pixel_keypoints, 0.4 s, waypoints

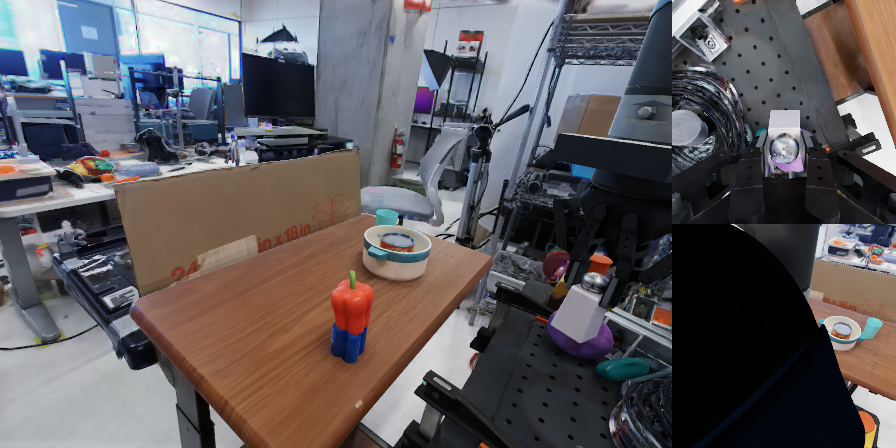R 290 66 365, -8 93 37, -42 -37 83, 28. Camera 300, 8 -93 -37

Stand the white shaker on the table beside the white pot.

R811397475773567511753555450
